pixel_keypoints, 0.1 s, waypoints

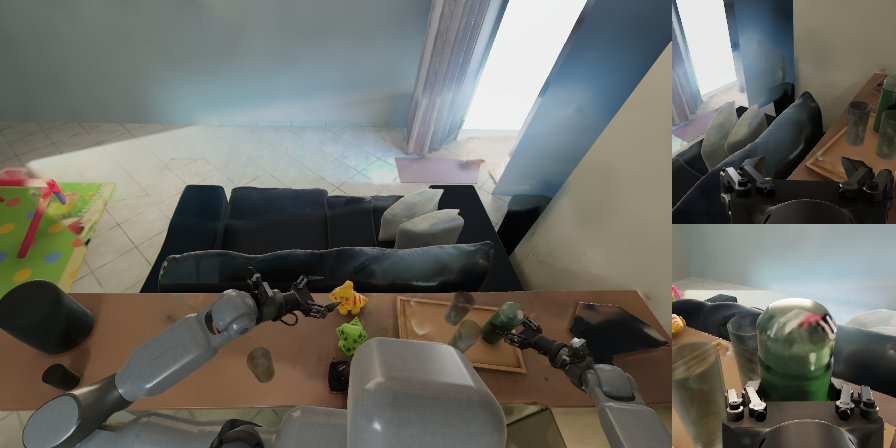R 535 313 1037, -48 -28 83, 85 -38 36, 68. L -12 188 893, 76 -7 65, 53 65 -55, 88. Camera 1104, 3 -66 -75

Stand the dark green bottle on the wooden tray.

R697673502650654498672630506 L460613500507624498485576503
